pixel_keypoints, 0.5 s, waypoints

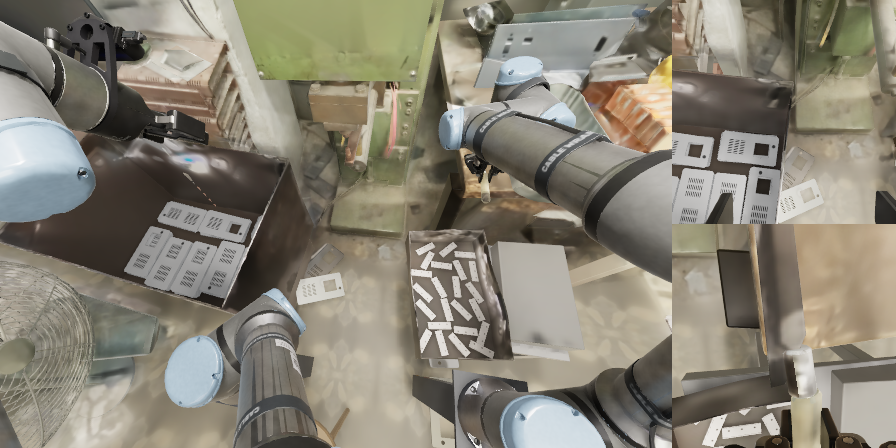R 438 -135 780, 22 56 80, 96 3 -29, 21. L -276 -156 484, 16 -3 99, 98 9 -16, 88. Camera 760, -9 -46 -88

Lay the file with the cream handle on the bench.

R651343644641391622647390629
